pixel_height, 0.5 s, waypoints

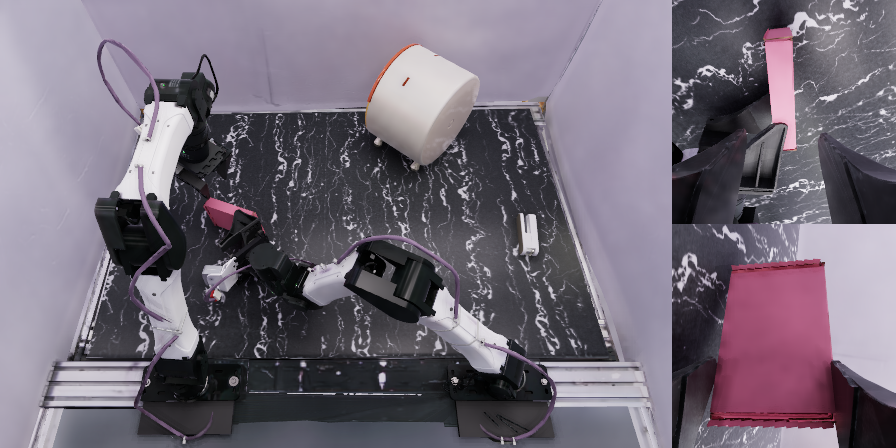R -226 898 519, -73 19 66, -7 -98 20, 81. L -272 783 568, -20 97 11, 49 1 87, 54. Camera 966, -1 86 51, 100 1 0

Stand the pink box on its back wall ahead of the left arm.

R232221094512504512496 L211183182499500500501
